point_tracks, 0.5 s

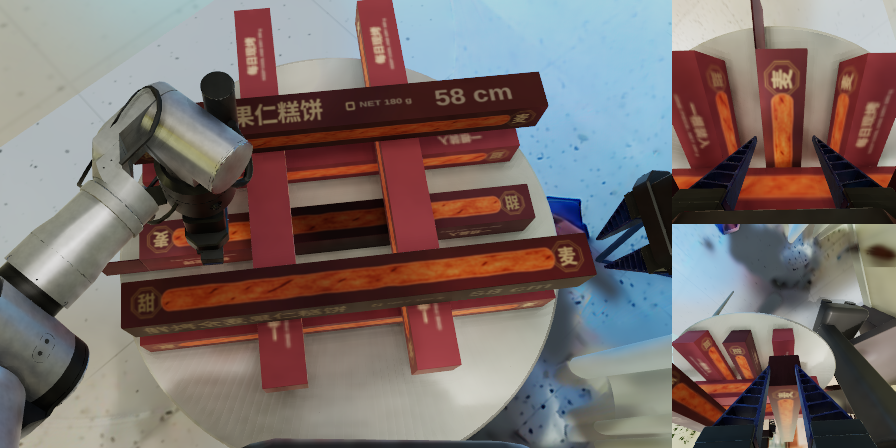R 355 35 779, -26 37 89, 12 93 -35, 37. L -179 9 884, -13 36 92, -12 -93 35, 83. Camera 901, 2 -36 -93
0: (680.8, 215.3, 0.672)
1: (603.1, 230.1, 0.788)
2: (615.4, 271.7, 0.769)
10: (209.3, 197.0, 0.773)
11: (212.5, 197.9, 0.901)
12: (216.1, 263.0, 0.866)

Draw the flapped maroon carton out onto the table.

0: (634.5, 223.9, 0.684)
1: (564.9, 237.7, 0.801)
2: (575.9, 277.9, 0.781)
10: (214.3, 205.4, 0.797)
11: (217.4, 209.1, 0.924)
12: (220.6, 265.0, 0.892)
